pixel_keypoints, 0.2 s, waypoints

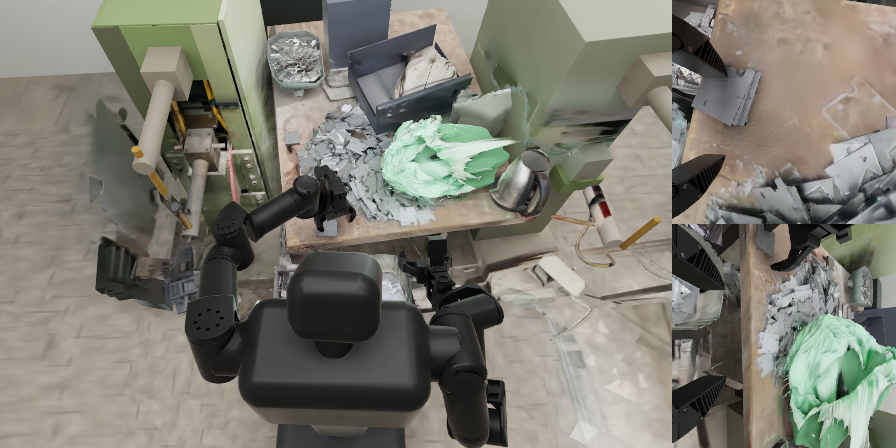R 244 75 1211, -9 -42 90, 99 -12 4, 94. L -2 7 1394, 2 50 86, 94 -32 16, 87. Camera 1219, -2 -51 -86

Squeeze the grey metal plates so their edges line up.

L500474499513493501489513496
